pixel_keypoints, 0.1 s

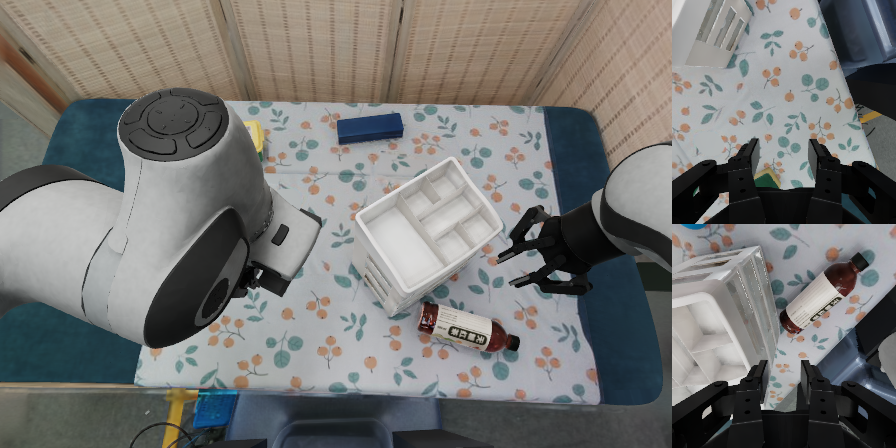R 274 67 600, -43 44 79, 40 88 -27, 30. L -105 57 560, 0 38 92, -45 82 -34, 45. Camera 845, -1 -40 -91

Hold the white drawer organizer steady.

R755521551670546525687588533 L457501521452579514480524515
